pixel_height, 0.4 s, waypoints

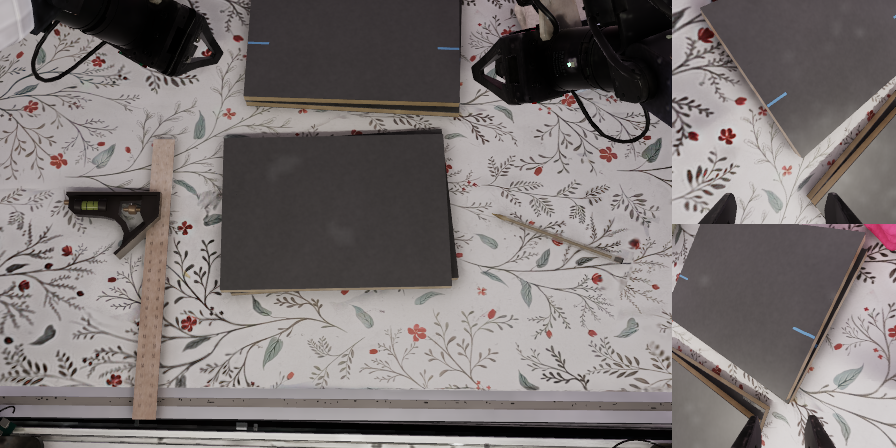R 155 786 416, -56 75 34, 81 42 41, 28. L -156 778 438, 50 85 17, 75 -32 -58, 52. Camera 875, -1 95 30, 100 1 0

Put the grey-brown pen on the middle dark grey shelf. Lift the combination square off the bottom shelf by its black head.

R542155083534454491499 L124126091513565523500
